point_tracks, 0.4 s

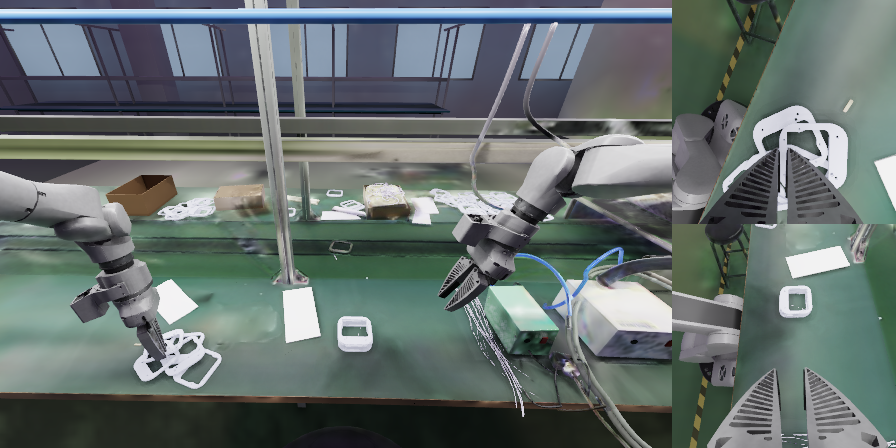R 259 174 627, -41 79 45, -1 -50 87, 33. L -422 309 651, 12 92 37, -42 -29 86, 8. Base. Camera 627, 0 -86 -50
0: (481.9, 261.6, 0.573)
1: (452.3, 308.1, 0.605)
2: (444.0, 291.2, 0.650)
10: (141.0, 312.7, 0.606)
11: (161.1, 348.7, 0.663)
12: (159.5, 356.9, 0.639)
base: (0.000, 0.000, 0.000)

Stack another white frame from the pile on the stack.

0: (481.9, 261.5, 0.573)
1: (452.4, 308.2, 0.604)
2: (444.0, 291.2, 0.650)
10: (134.6, 307.3, 0.581)
11: (154.6, 344.3, 0.639)
12: (153.5, 350.6, 0.623)
